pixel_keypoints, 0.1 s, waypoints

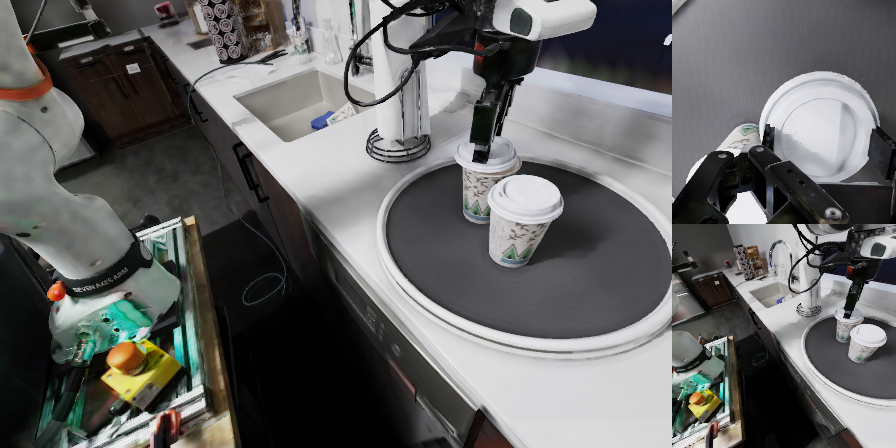R 234 -119 507, 14 73 67, 53 -62 57, 70. Camera 447, -15 -73 -67

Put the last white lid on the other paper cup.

R670277518650407539658384493
